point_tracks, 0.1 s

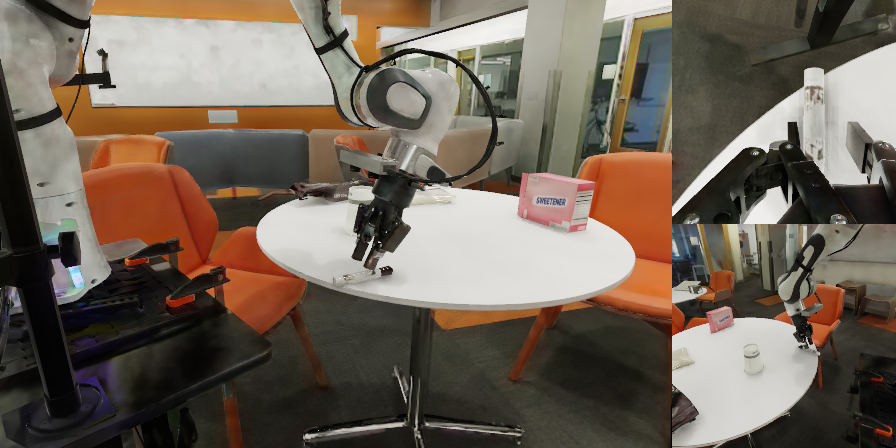R 52 64 755, -39 91 10, -44 -28 85, 41. Camera 328, 0 -95 -30
0: (391.0, 198.4, 0.743)
1: (373.0, 265.2, 0.729)
2: (356.2, 253.2, 0.781)

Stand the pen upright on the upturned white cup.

0: (391.4, 207.7, 0.746)
1: (373.9, 274.5, 0.732)
2: (357.7, 262.1, 0.786)
